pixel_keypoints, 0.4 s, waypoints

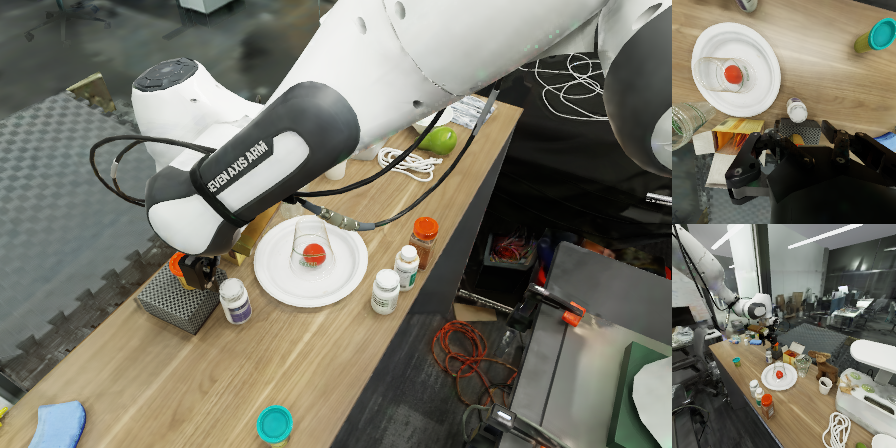R -174 71 722, 0 66 75, -36 70 -61, 70. Camera 723, 0 -66 -75

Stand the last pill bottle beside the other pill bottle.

R383534564409570552384631560
